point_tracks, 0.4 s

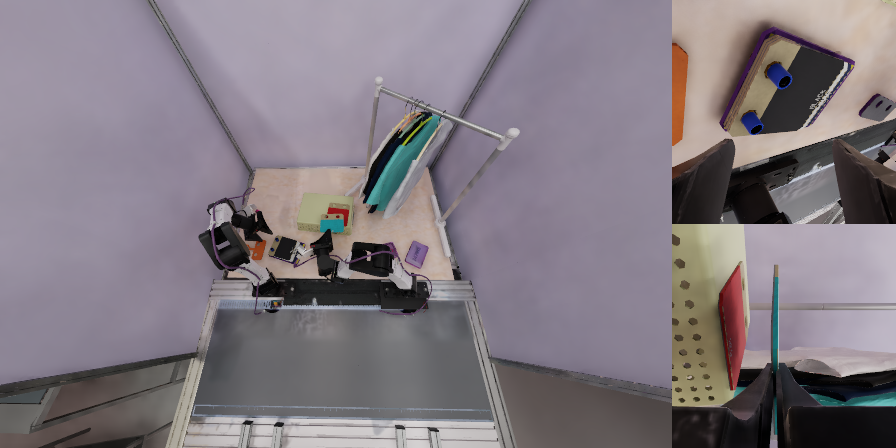R -39 38 927, -14 -87 47, -5 -46 -88, 4. L -344 54 952, 51 27 81, 80 -48 -35, 69. Camera 962, -3 -47 -88
0: (331.2, 256.3, 0.871)
1: (328.0, 233.2, 0.937)
2: (327.6, 231.0, 0.916)
10: (242.8, 229.0, 0.855)
11: (271.5, 230.9, 0.937)
12: (258.9, 239.4, 0.968)

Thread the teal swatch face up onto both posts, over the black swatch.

0: (326.7, 268.3, 0.840)
1: (308.3, 253.7, 0.904)
2: (307.0, 251.9, 0.887)
10: (242.8, 229.0, 0.855)
11: (271.5, 230.8, 0.937)
12: (258.9, 239.5, 0.968)
